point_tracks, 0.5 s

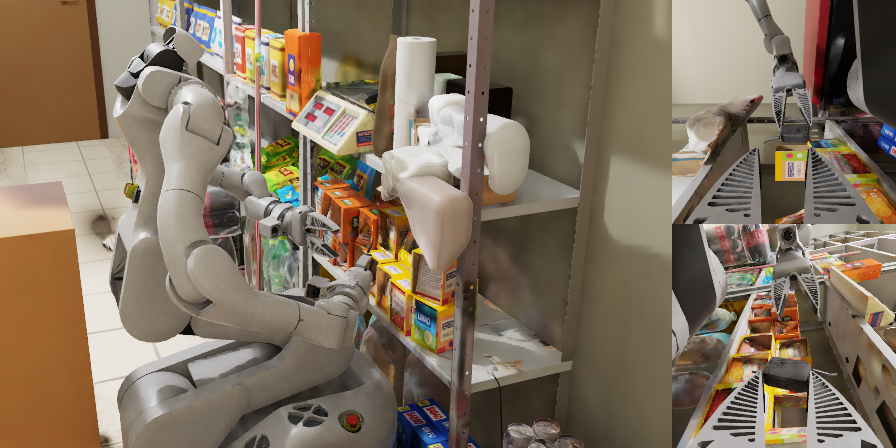R 68 112 1847, 22 -25 94, 16 -95 -28, 57. L -5 44 1953, 61 28 -74, 0 94 35, 62. Camera 915, 0 -94 -34
0: (354.8, 288.4, 1.734)
1: (362.2, 287.1, 1.858)
2: (367.7, 256.3, 1.836)
10: (305.7, 228.1, 2.042)
11: (333.8, 257.1, 1.967)
12: (333.9, 226.4, 1.939)

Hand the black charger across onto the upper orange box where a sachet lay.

0: (355.4, 272.3, 1.751)
1: (359.6, 272.8, 1.875)
2: (360.0, 245.2, 1.861)
10: (308.2, 229.7, 2.037)
11: (337.2, 260.7, 1.965)
12: (337.3, 225.1, 1.933)
